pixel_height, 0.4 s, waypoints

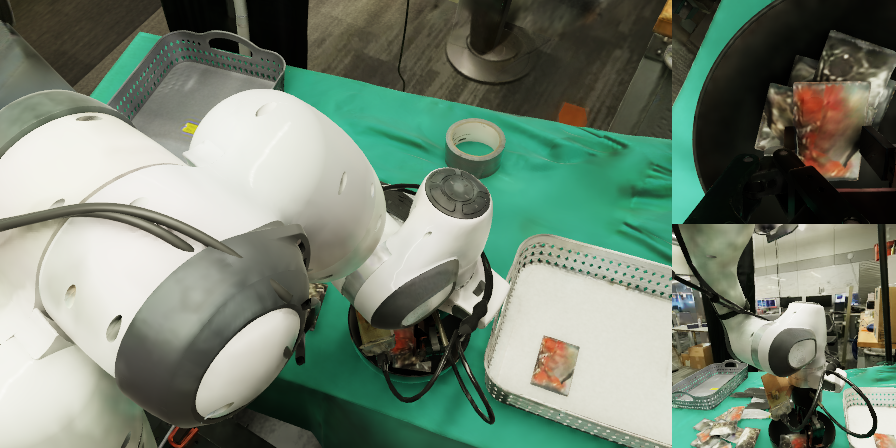R 114 921 432, -3 100 1, -16 -1 99, 47. Camera 961, 0 83 56, 100 0 0

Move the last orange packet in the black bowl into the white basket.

R420323081499497501485
